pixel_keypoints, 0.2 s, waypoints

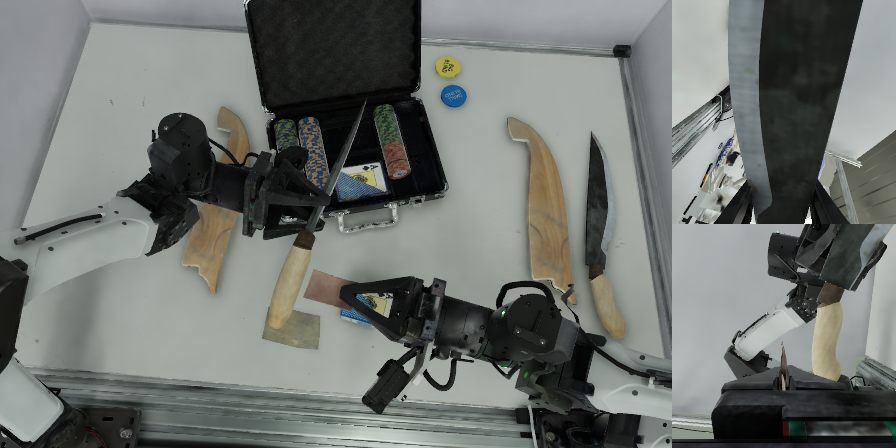R 19 79 575, -96 -28 4, -5 32 95, 4. L -26 -16 675, 96 28 -4, 16 -68 -72, 42. Camera 851, 0 -38 -92

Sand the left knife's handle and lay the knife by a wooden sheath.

R618650502515600506513605499 L394445500483463508478500492
